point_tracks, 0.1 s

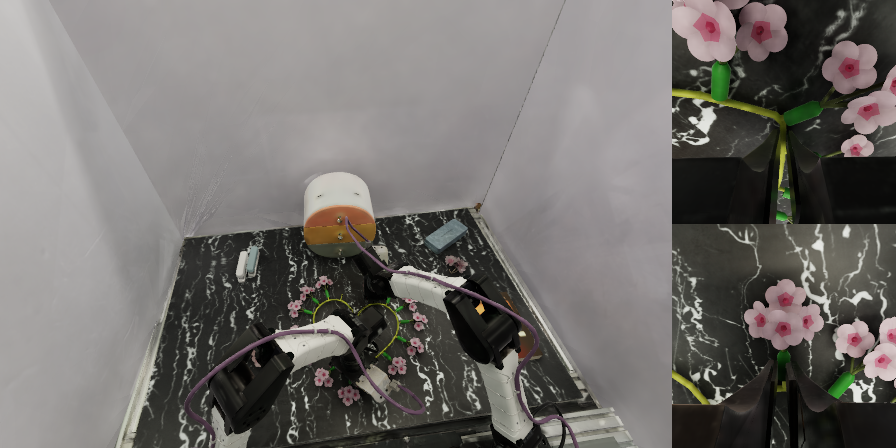R 115 216 994, 0 17 99, 100 -4 1, 9. L 27 382 850, 13 75 65, -68 55 -49, 5. Camera 892, -3 -70 -72
0: (378.2, 295.7, 0.876)
1: (368.4, 293.9, 0.994)
2: (377.8, 293.5, 0.994)
10: (340.5, 345.6, 0.771)
11: (342.9, 371.8, 0.844)
12: (349.1, 364.6, 0.856)

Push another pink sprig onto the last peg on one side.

0: (379.7, 302.1, 0.866)
1: (371.1, 304.1, 0.981)
2: (377.6, 303.7, 0.981)
10: (341.7, 343.7, 0.792)
11: (344.1, 364.5, 0.875)
12: (348.7, 358.6, 0.884)
